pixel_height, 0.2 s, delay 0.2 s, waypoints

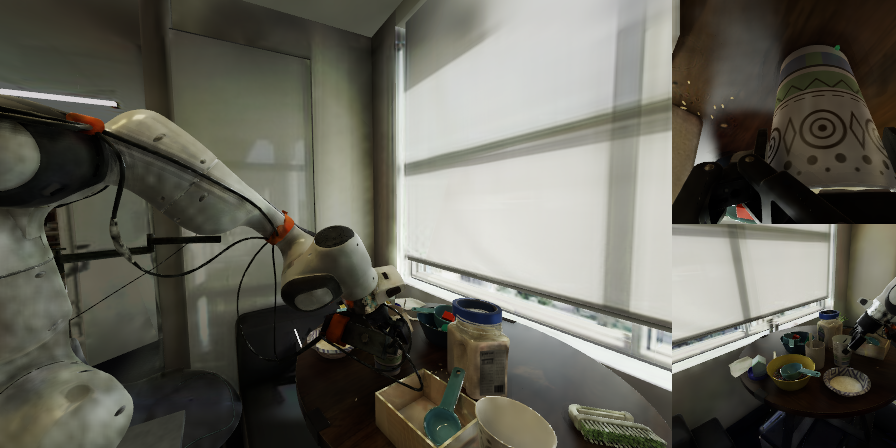R 116 329 599, 36 82 45, -79 0 62, 82. Camera 400, 0 6 100, 100 2 0

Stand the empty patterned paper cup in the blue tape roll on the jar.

R386333092500501501501
